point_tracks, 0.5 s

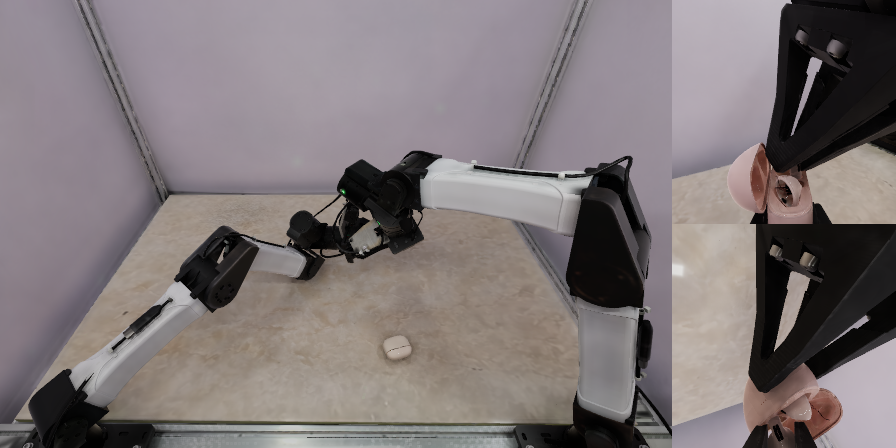R 133 15 707, 24 20 95, -42 -86 29, 13. L 114 32 742, 92 0 -39, -28 70 -66, 20. Camera 642, -1 -77 -64
0: (394.2, 218.9, 0.593)
1: (402.4, 237.8, 0.702)
2: (394.9, 224.3, 0.712)
10: (337.6, 237.9, 0.789)
11: (385.6, 245.2, 0.729)
12: (388.8, 232.2, 0.755)

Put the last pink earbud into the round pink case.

0: (394.3, 218.6, 0.593)
1: (404.5, 240.9, 0.699)
2: (393.5, 221.2, 0.714)
10: (337.7, 238.1, 0.790)
11: (385.9, 244.5, 0.732)
12: (388.6, 233.8, 0.754)
